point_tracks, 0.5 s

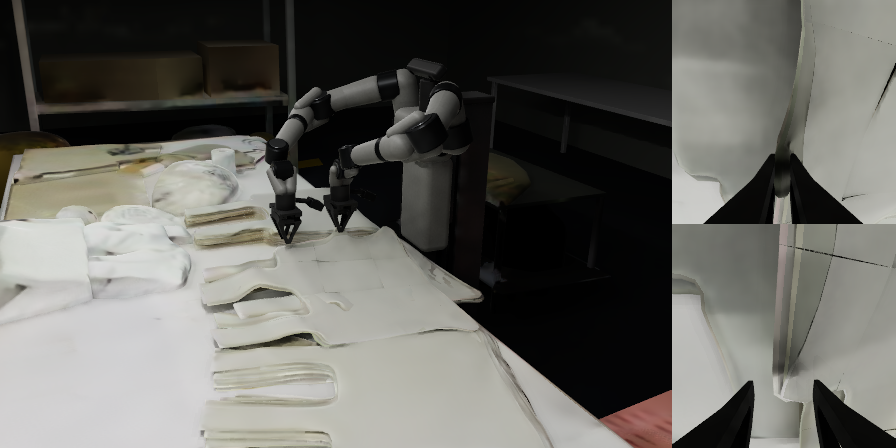R -142 38 1927, -1 94 35, 39 33 -86, 37. L 12 12 1983, 0 94 35, 42 32 -85, 8. Camera 820, 0 -94 -34
0: (285.4, 197.3, 1.884)
1: (282.7, 234.0, 1.951)
2: (289.2, 241.0, 1.902)
10: (340.1, 188.8, 1.941)
11: (342.1, 229.6, 1.971)
12: (337.9, 226.5, 1.995)

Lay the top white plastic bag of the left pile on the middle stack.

0: (285.2, 203.1, 1.891)
1: (282.4, 239.6, 1.958)
2: (289.1, 246.8, 1.908)
10: (340.1, 188.7, 1.941)
11: (341.5, 229.1, 1.974)
12: (338.5, 226.9, 1.991)
